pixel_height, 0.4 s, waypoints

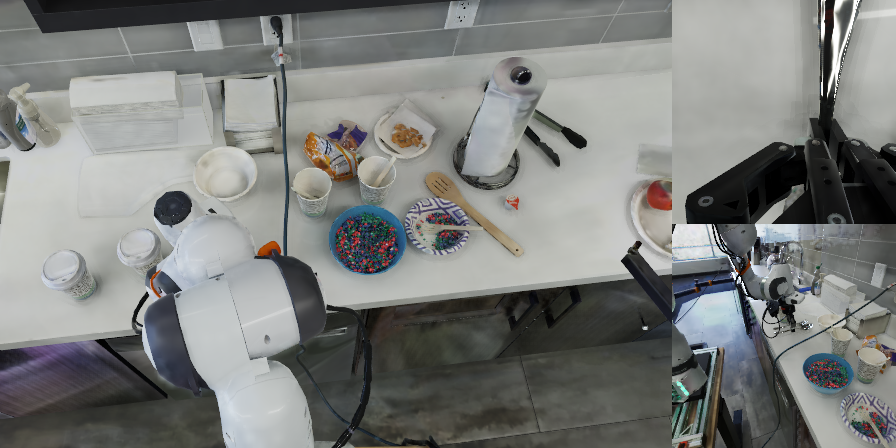R -272 1245 549, 1 99 15, -100 1 0, 9. Camera 1268, 1 89 46, 100 -1 0

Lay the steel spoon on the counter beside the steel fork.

R209258020501501501520
